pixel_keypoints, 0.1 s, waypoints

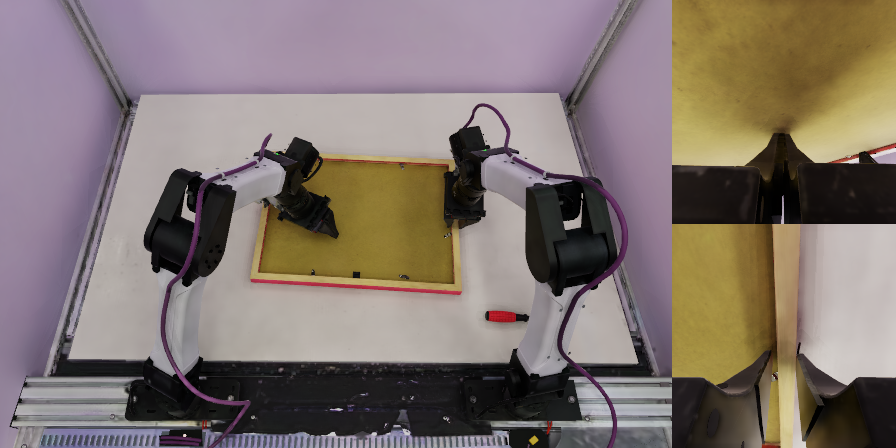R 259 -6 1087, 1 25 97, 100 7 -3, 19. L -11 17 1082, 34 44 83, 51 -83 23, 0. Camera 968, -1 -50 -86

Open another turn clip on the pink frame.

R633489494613513494628514493 L472485516491521515486531514
